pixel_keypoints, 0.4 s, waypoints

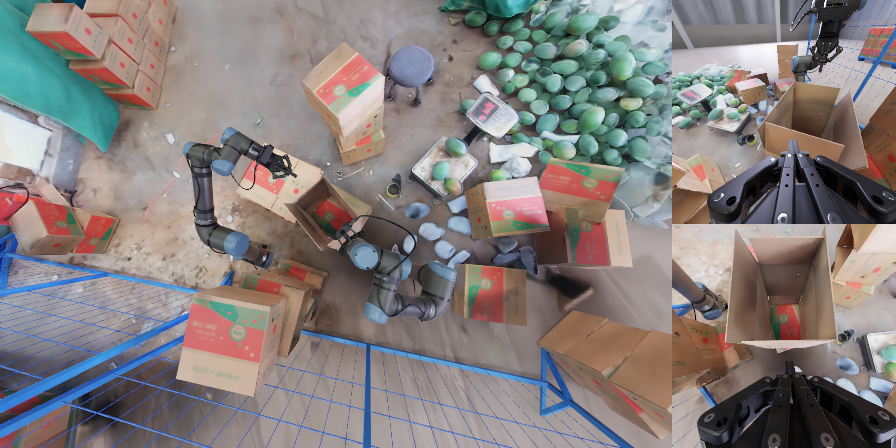R 57 67 991, -10 -12 99, 76 -65 0, 0. L -191 -223 1064, 81 46 36, -47 88 -7, 0. Camera 1641, -13 -15 -98

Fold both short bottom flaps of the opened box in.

R517526563510521556514517556 L442415546463439544466431545
